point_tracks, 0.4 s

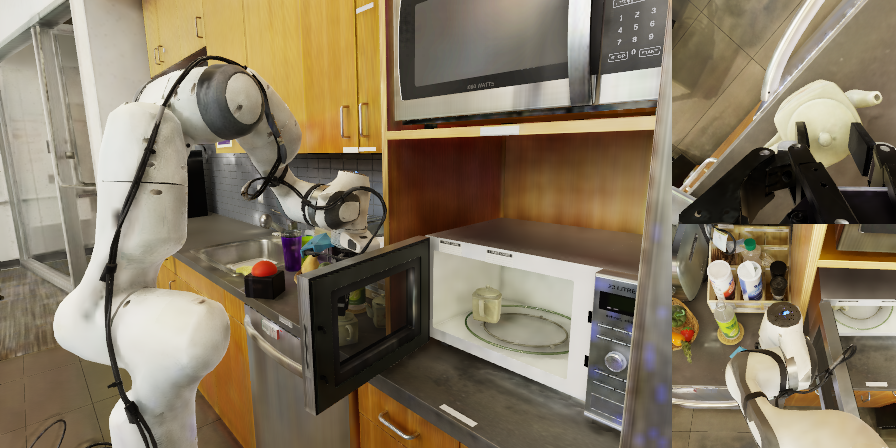R 18 213 1074, -7 97 21, 21 -20 96, 35. Camera 504, -4 -98 -19
0: (346.4, 263.0, 1.049)
1: (340.9, 312.7, 1.048)
2: (345.0, 304.2, 1.101)

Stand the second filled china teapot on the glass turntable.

0: (334.9, 248.9, 1.066)
1: (333.5, 302.0, 1.036)
2: (347.3, 287.9, 1.133)
